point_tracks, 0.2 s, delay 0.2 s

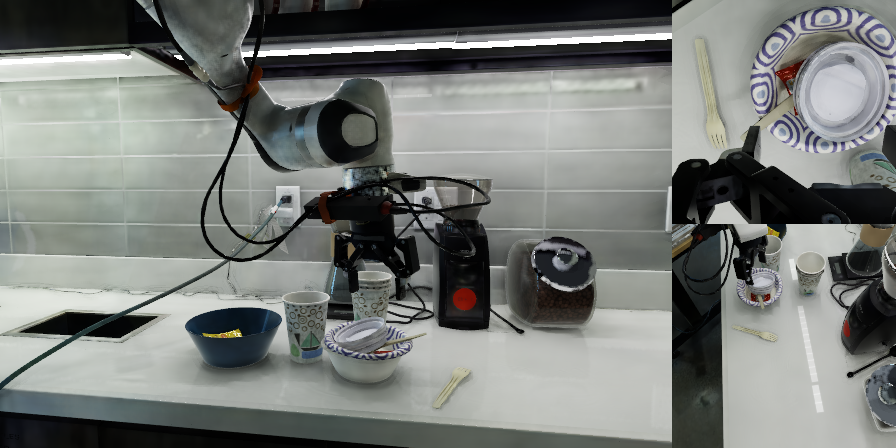R 69 121 695, 8 99 15, -80 -2 59, 88. Camera 324, 0 -100 -10
0: (372.1, 225.9, 0.677)
1: (405.8, 300.0, 0.663)
2: (350.6, 291.9, 0.727)

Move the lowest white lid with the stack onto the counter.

0: (372.9, 226.3, 0.680)
1: (406.8, 300.0, 0.666)
2: (351.5, 292.2, 0.729)
